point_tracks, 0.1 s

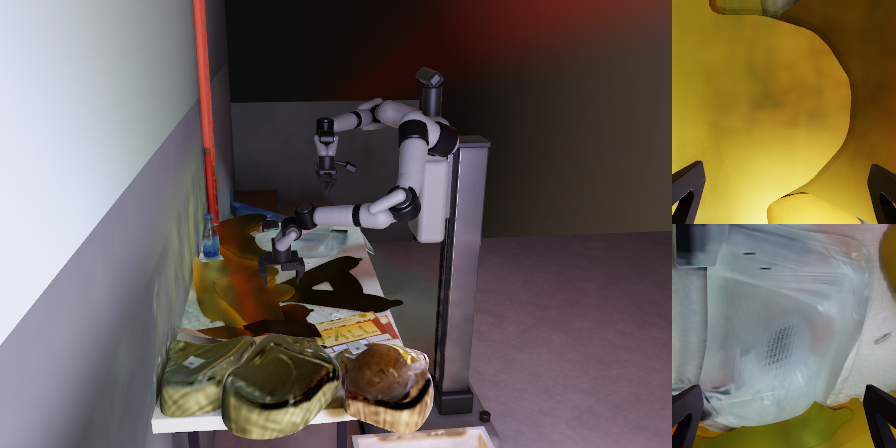R -37 -119 2142, -3 94 35, 11 35 -93, 89. L -166 176 1814, -4 85 52, 98 -6 18, 89. Camera 840, 0 -94 -34
0: (326.5, 158.8, 2.101)
1: (324.6, 186.8, 2.193)
2: (327.3, 195.7, 2.092)
10: (281.5, 248.9, 1.751)
11: (299.4, 280.0, 1.824)
12: (263.9, 282.8, 1.804)

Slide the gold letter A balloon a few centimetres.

10: (281.6, 248.0, 1.771)
11: (299.9, 280.6, 1.834)
12: (264.5, 283.5, 1.815)
